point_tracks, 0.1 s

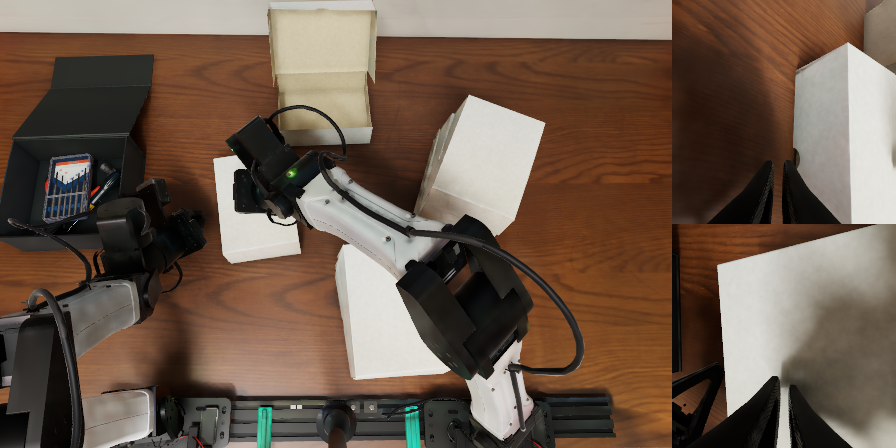R -144 -48 769, -47 4 88, 88 -2 47, 4. L -243 -10 791, 26 -43 86, 84 -33 -42, 4. Camera 790, 3 -33 -94
0: (276.8, 188.3, 0.663)
1: (245.6, 196.0, 0.763)
2: (259.0, 196.1, 0.774)
10: (157.7, 251.0, 0.687)
11: (203.6, 215.9, 0.786)
12: (193.8, 220.5, 0.796)

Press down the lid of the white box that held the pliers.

0: (282.7, 184.2, 0.652)
1: (249.9, 192.7, 0.752)
2: (263.1, 192.9, 0.763)
10: (157.3, 250.5, 0.686)
11: (202.9, 215.2, 0.785)
12: (193.5, 219.6, 0.795)
